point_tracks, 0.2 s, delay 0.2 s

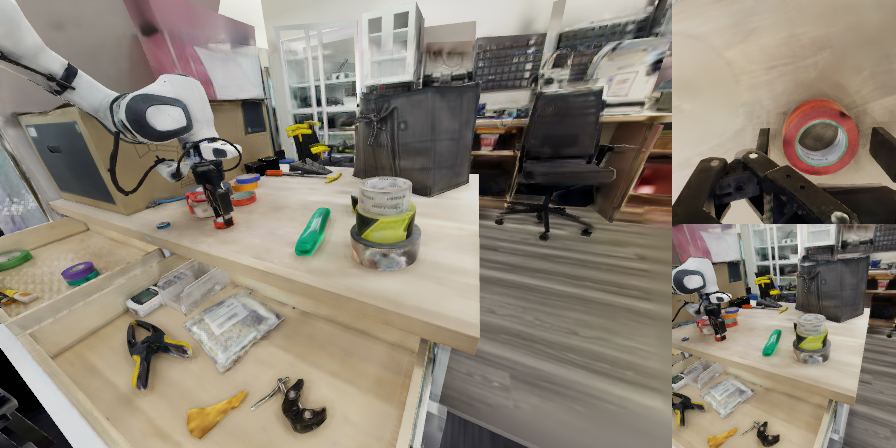R -310 -8 670, 7 90 44, -66 -28 69, 76. Camera 281, -7 -89 -44
0: (211.3, 178.8, 0.617)
1: (230.4, 226.0, 0.636)
2: (218.7, 216.5, 0.703)

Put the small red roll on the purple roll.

0: (211.6, 178.5, 0.618)
1: (228.0, 223.7, 0.650)
2: (221.1, 218.1, 0.690)
